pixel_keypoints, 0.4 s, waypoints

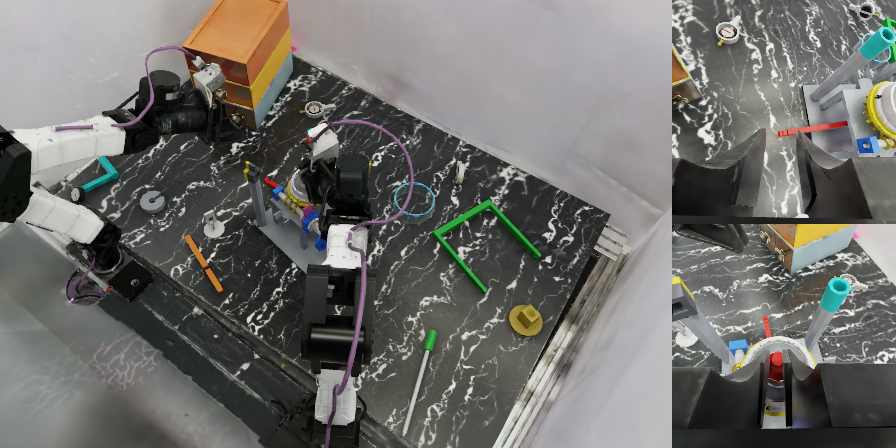R -59 -105 1146, -53 -56 64, 83 -49 27, 14. L -211 -202 1218, 81 -17 57, 56 52 -64, 30. Camera 1105, 1 -53 -85

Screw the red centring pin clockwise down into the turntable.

R476480492469421506479421498 L349367500409369498396352501
